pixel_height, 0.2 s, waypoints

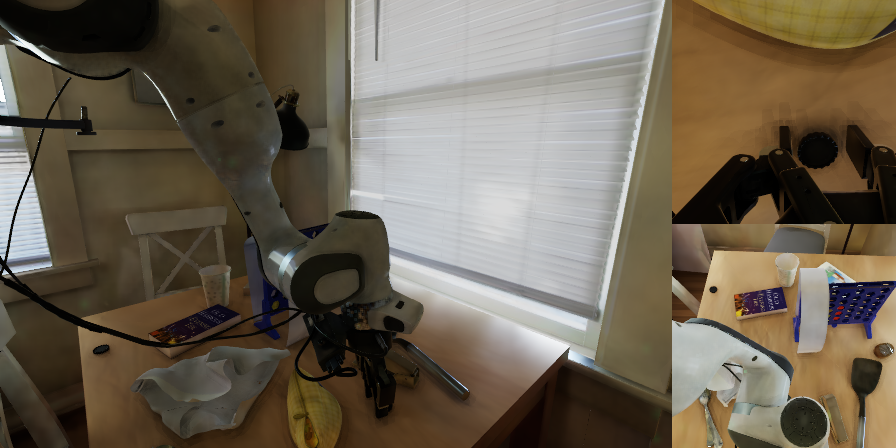R 67 444 511, 10 99 2, -27 0 96, 45. Camera 461, 0 23 97, 100 1 0

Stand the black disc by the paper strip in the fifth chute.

R380400016500500500499
